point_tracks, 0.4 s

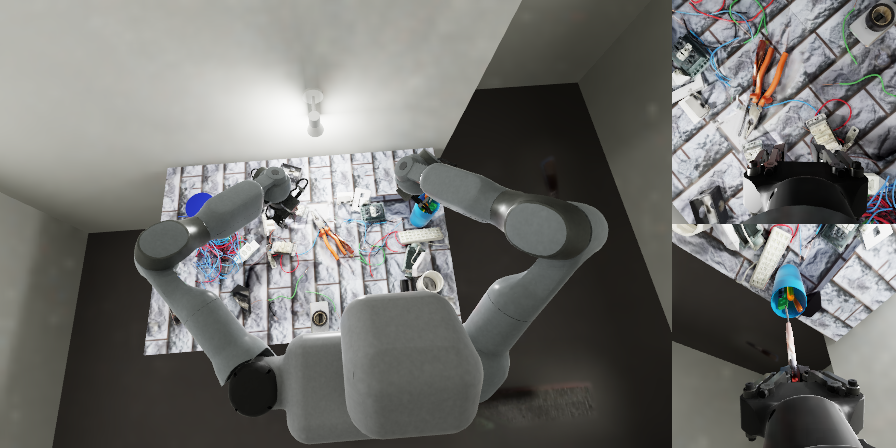R 332 -140 1114, 48 -6 88, -63 -72 29, 11. L -163 -1 1264, 8 39 92, -58 77 -27, 38. Camera 1354, -1 -33 -94
0: (432.4, 177.3, 1.009)
1: (445.1, 182.7, 1.109)
2: (438.1, 176.1, 1.118)
10: (283.2, 209.3, 1.154)
11: (285.4, 229.9, 1.256)
12: (295.5, 217.4, 1.272)

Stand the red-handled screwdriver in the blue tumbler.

0: (431.9, 181.7, 1.021)
1: (443.9, 184.9, 1.122)
2: (439.3, 180.7, 1.128)
10: (283.1, 209.3, 1.154)
11: (285.4, 229.9, 1.256)
12: (295.6, 217.4, 1.272)
